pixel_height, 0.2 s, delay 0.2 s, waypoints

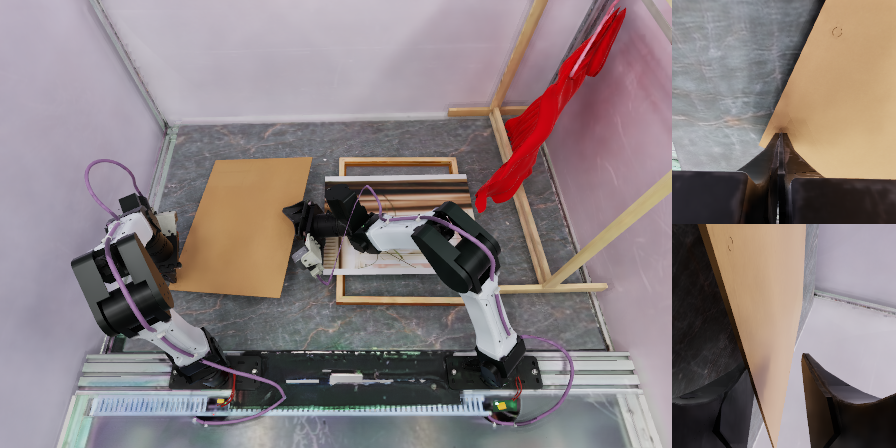R -141 873 523, -92 38 14, -37 -93 8, 35. L -433 931 391, -8 99 11, 98 6 18, 0. Camera 952, -3 87 50, 100 3 0

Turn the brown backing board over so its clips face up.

R292209105505502521495 L178282008498500496500
